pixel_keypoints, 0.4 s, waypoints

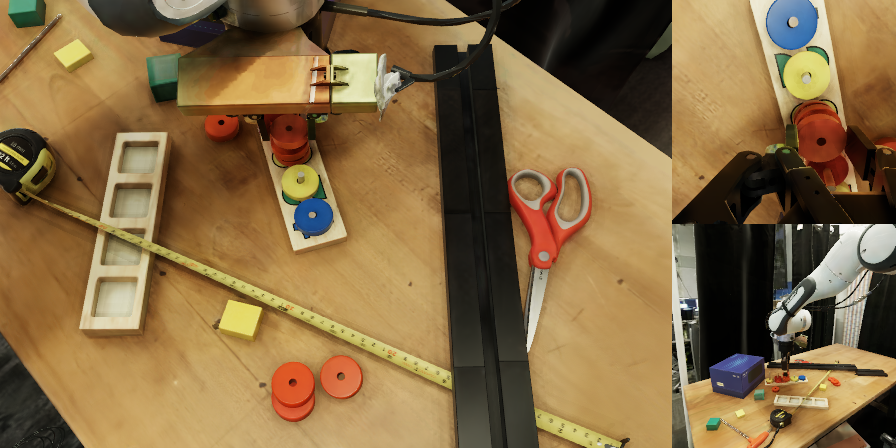R -45 -93 624, 2 47 88, -100 2 2, 35. Camera 568, -2 -46 -89

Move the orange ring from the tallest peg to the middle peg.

R440229510464362509443362508
